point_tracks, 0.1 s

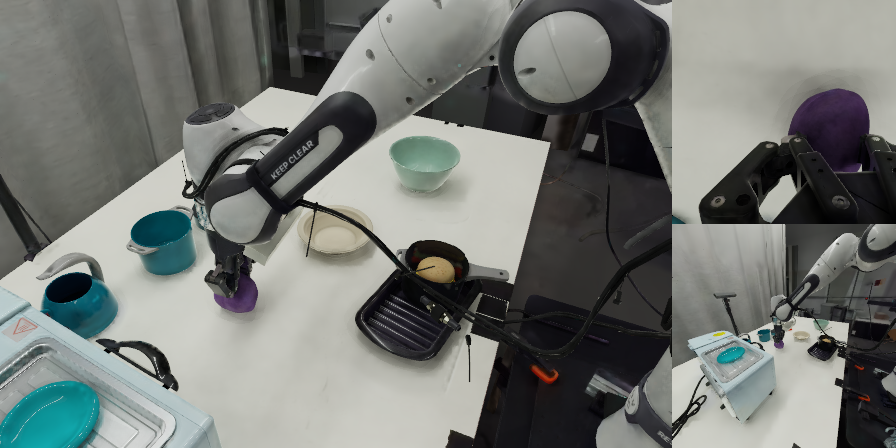R -171 117 871, 0 78 63, -36 58 -73, 38. Camera 682, 0 -78 -62
0: (230.7, 238.9, 0.796)
1: (247.6, 279.4, 0.892)
2: (231.0, 301.6, 0.850)

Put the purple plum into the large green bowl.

0: (248.7, 206.3, 0.788)
1: (258.9, 257.9, 0.870)
2: (253.5, 265.1, 0.855)
